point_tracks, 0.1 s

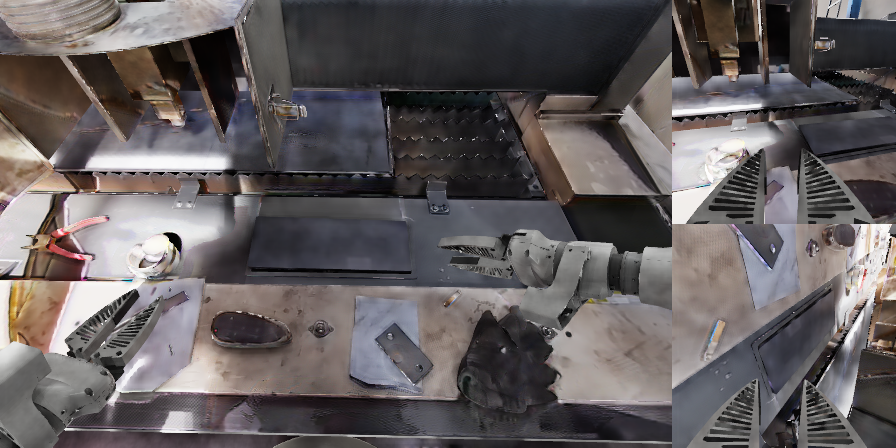R 224 56 619, -64 -4 77, -58 -63 -52, 49. L -311 127 521, 23 -54 81, 97 19 -14, 39. Camera 616, 0 -59 -81
0: (519.8, 261.1, 0.527)
1: (459.3, 263.1, 0.637)
2: (445.2, 242.1, 0.601)
10: (78.9, 369.2, 0.424)
11: (160.0, 306.5, 0.517)
12: (127.8, 298.3, 0.526)

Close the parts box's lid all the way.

done
